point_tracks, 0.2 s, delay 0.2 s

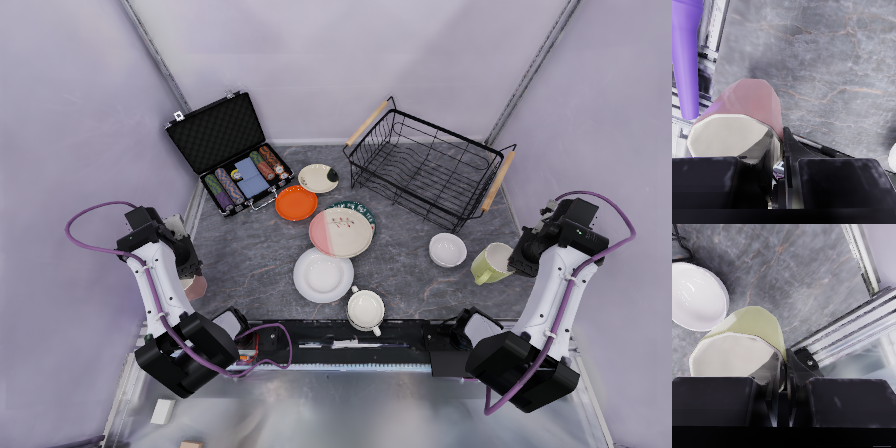R 448 108 704, 25 20 95, 82 48 -32, 7. L -379 130 757, -12 27 96, 89 -40 22, 7. Camera 851, -3 -49 -87
0: (533.5, 263.8, 0.591)
1: (508.2, 264.2, 0.709)
2: (519.1, 269.9, 0.700)
10: (177.2, 266.7, 0.642)
11: (201.1, 269.8, 0.760)
12: (191.2, 274.2, 0.754)

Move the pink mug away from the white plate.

0: (531.1, 266.3, 0.637)
1: (507.6, 264.3, 0.755)
2: (515.3, 267.7, 0.750)
10: (178.9, 272.7, 0.668)
11: (202.5, 275.2, 0.786)
12: (195.4, 278.1, 0.782)
